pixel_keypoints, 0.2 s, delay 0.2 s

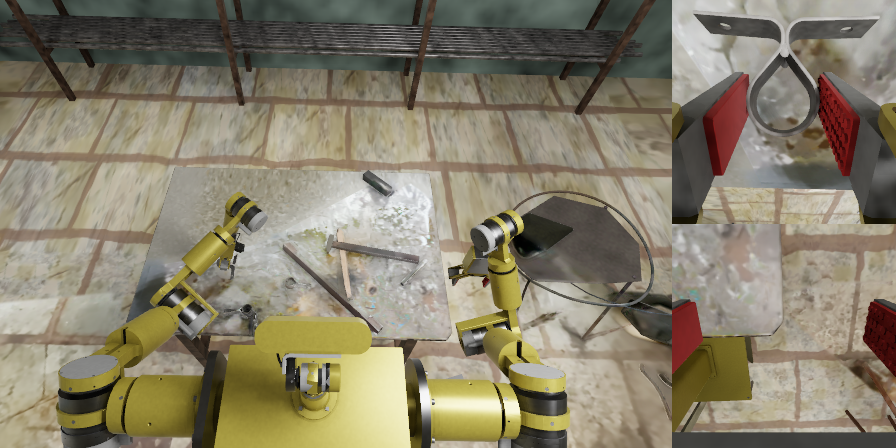R 403 181 1258, -1 53 85, 100 4 -1, 83. L -379 127 1407, -30 54 79, 2 83 -56, 38. Camera 1363, 2 -56 -83

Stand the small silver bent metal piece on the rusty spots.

R643563500 L391526492384556500386548484
